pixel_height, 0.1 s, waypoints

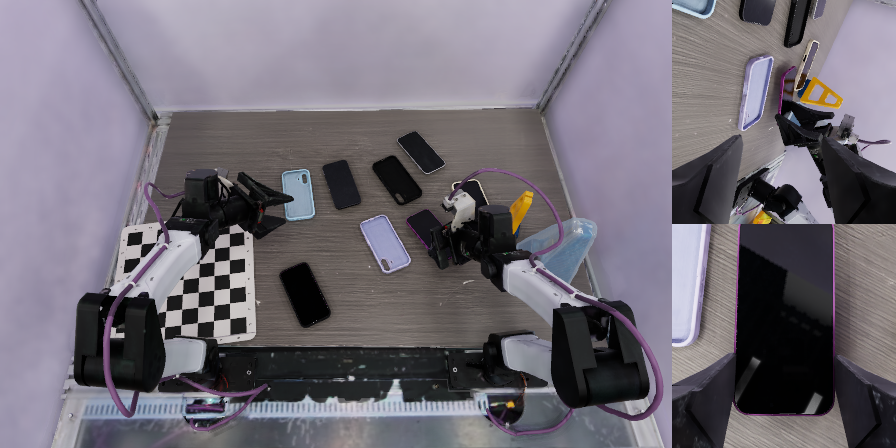R 238 910 445, -41 66 64, 86 5 50, 72. L -134 793 480, 63 52 58, 33 -85 40, 59. Camera 953, -2 87 48, 100 2 0

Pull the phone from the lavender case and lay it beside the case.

R445239046510498499486 L276210163501502501501
